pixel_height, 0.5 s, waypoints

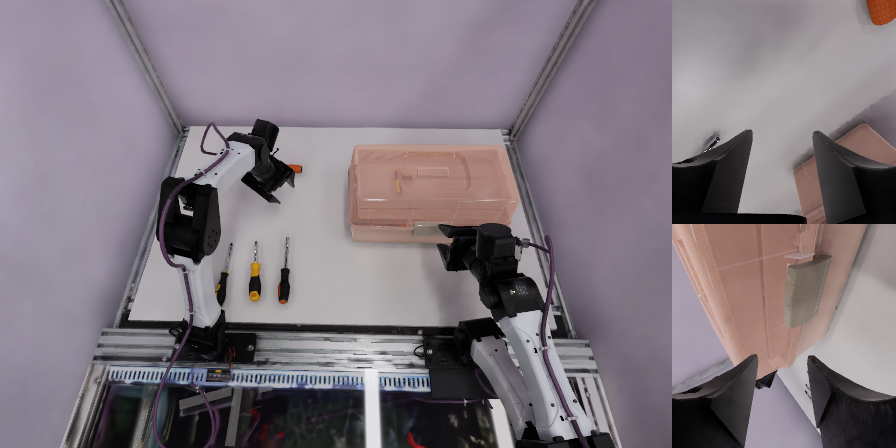R 244 751 423, -4 58 82, 4 82 -58, 46. L -163 848 628, 6 95 30, 62 -27 74, 57. Camera 944, -1 85 52, 100 1 0

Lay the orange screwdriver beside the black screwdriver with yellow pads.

R445237193500500500501 L284162094505447482501
